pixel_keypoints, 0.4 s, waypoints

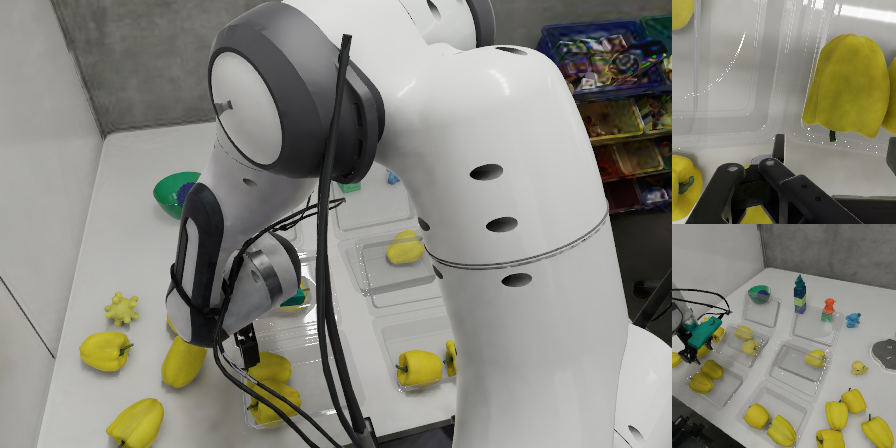R -167 227 889, -2 75 66, 38 62 -69, 76. Camera 860, 0 -75 -66

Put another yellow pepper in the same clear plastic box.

R346602493341646483380688504
